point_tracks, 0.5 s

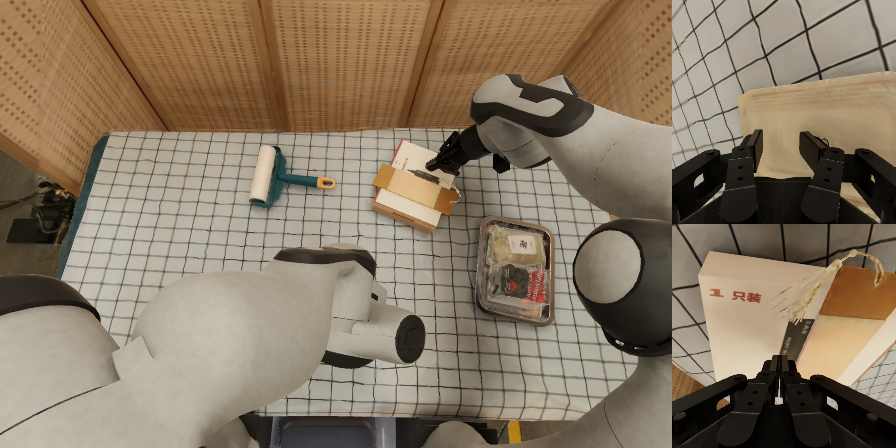R 244 -149 913, -56 28 78, -23 85 -47, 1. L -41 203 821, -46 11 88, 78 52 35, 36. Camera 871, 1 -36 -93
0: (474.7, 143.0, 0.820)
1: (434.0, 161.4, 0.918)
2: (433.1, 168.0, 0.908)
10: (343.4, 321.0, 0.715)
11: (327.4, 319.6, 0.830)
12: (307.7, 308.8, 0.811)

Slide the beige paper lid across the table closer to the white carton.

0: (474.7, 143.0, 0.820)
1: (434.0, 161.6, 0.918)
2: (433.2, 167.9, 0.908)
10: (356.8, 322.4, 0.696)
11: (337.3, 321.3, 0.810)
12: (317.3, 310.7, 0.790)
